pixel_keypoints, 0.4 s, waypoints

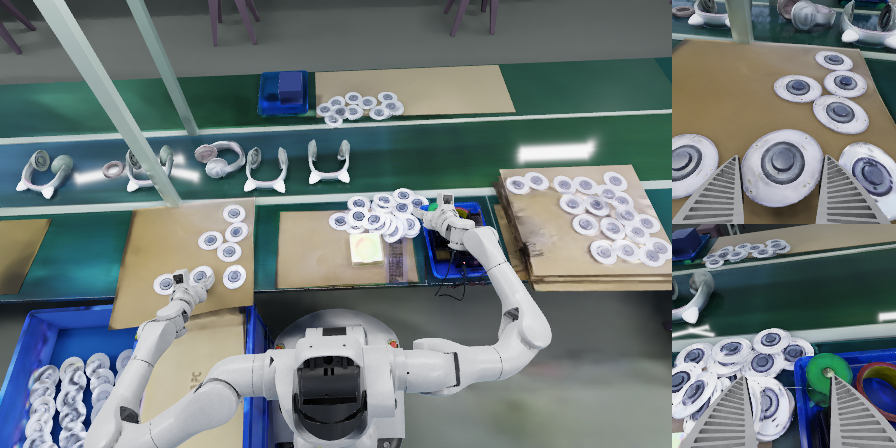R 336 -49 1522, -9 -23 97, 100 2 9, 87. L -499 200 1499, -9 -23 97, 98 -18 5, 90. Camera 1414, -3 -53 -85

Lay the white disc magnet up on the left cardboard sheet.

R605483507581476510612478505 L356603509377580509350587508
